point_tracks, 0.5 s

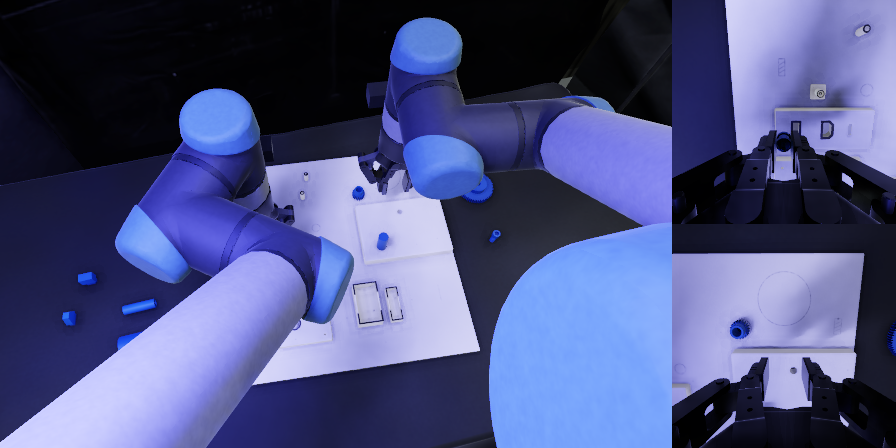R 98 -67 782, -1 45 89, 99 -12 7, 31. L -124 25 738, -2 45 89, 99 -11 8, 13. Camera 748, 1 -44 -90
0: (405.8, 138.9, 0.675)
1: (380.2, 185.0, 0.780)
2: (410.4, 181.4, 0.784)
10: (244.2, 202.1, 0.630)
11: (266.8, 238.8, 0.739)
12: (245.6, 241.2, 0.736)

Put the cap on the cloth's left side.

0: (365.7, 132.1, 0.693)
1: (345.9, 177.5, 0.798)
2: (375.4, 174.1, 0.802)
10: (125.5, 257.4, 0.591)
11: (163.5, 287.8, 0.699)
12: (149.6, 289.5, 0.698)
